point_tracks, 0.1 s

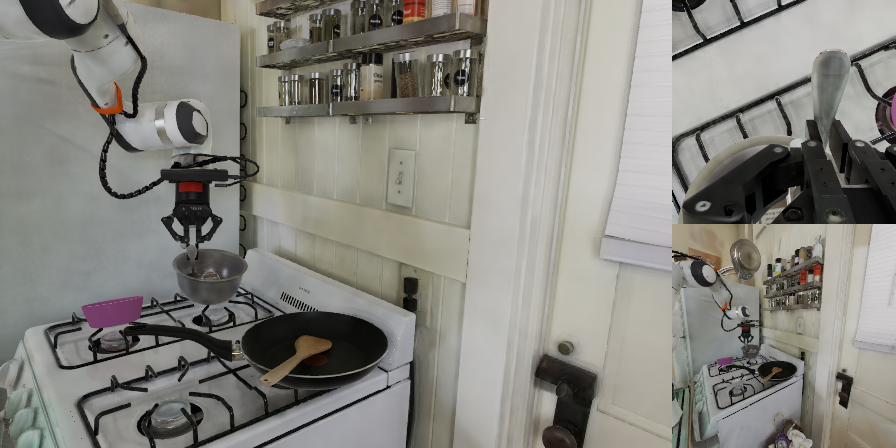R -317 68 1001, 4 99 -15, -96 0 -26, 13. Camera 456, 4 -98 -19
0: (192.7, 201.6, 1.018)
1: (200.3, 254.7, 1.005)
2: (184.9, 255.0, 0.996)

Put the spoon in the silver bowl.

0: (191.5, 207.3, 1.033)
1: (196.6, 259.8, 1.020)
2: (187.3, 260.1, 1.015)
